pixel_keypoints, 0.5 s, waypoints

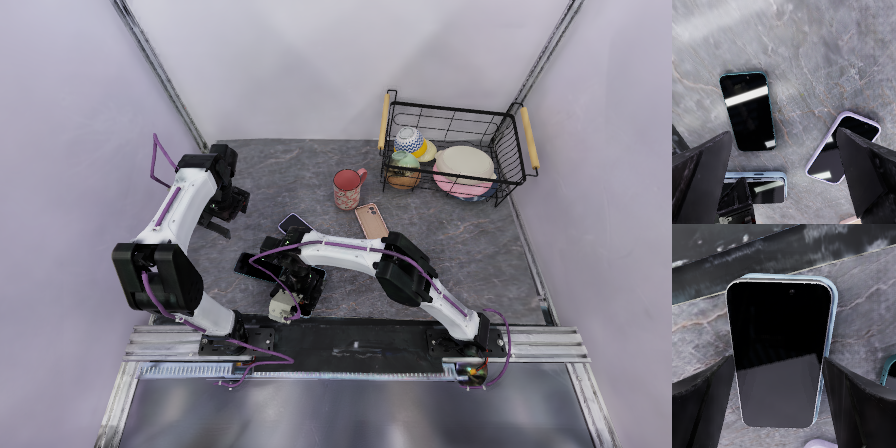R -89 198 837, -7 77 63, -94 -26 20, 71. L -288 -5 813, -31 38 87, 33 -81 48, 84. Camera 854, -3 -50 -87

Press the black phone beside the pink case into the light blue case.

R468558497475605505459596494 L398469501408474503387523498
